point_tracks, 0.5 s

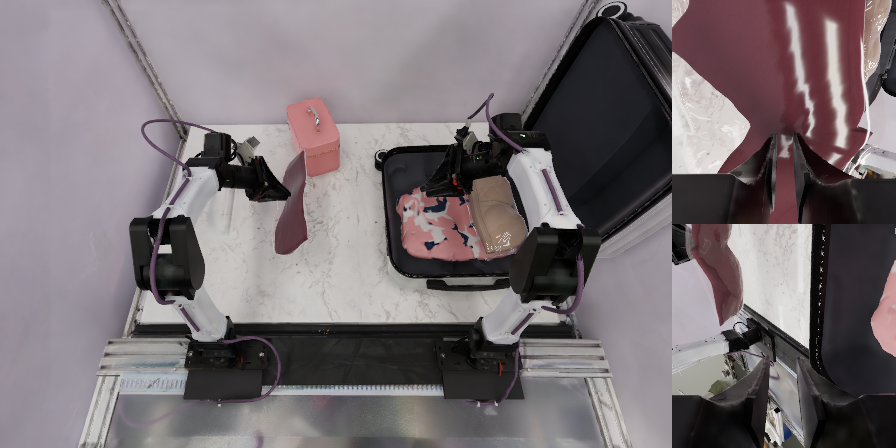R 219 -85 872, -76 10 65, 62 43 66, 23. L -136 -80 960, 75 1 67, 60 -43 -67, 13. Camera 960, -2 -50 -87
0: (480.1, 179.0, 0.794)
1: (424.6, 183.5, 0.857)
2: (432.8, 192.4, 0.886)
10: (241.5, 190.0, 0.881)
11: (287.0, 190.0, 0.950)
12: (280.6, 196.1, 0.971)

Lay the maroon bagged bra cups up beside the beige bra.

0: (430.9, 187.5, 0.831)
1: (378.4, 173.5, 0.838)
2: (378.3, 184.8, 0.875)
10: (280.8, 199.1, 0.839)
11: (328.8, 179.0, 0.860)
12: (328.7, 184.2, 0.877)
